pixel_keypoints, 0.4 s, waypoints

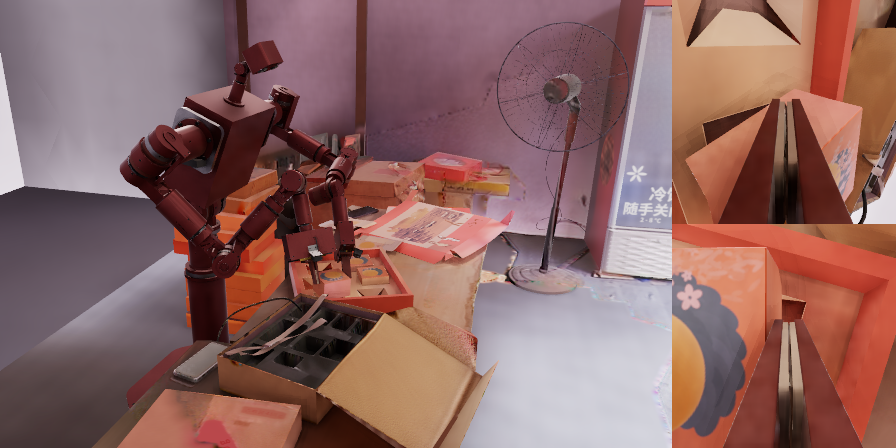R -57 158 1749, 19 98 -2, -90 17 -40, 0. L 32 148 1797, 10 91 -39, 13 -41 -90, 0. Camera 846, 0 -94 -34

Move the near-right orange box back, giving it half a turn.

R472521497484581499478584498 L507517502510571502509575502
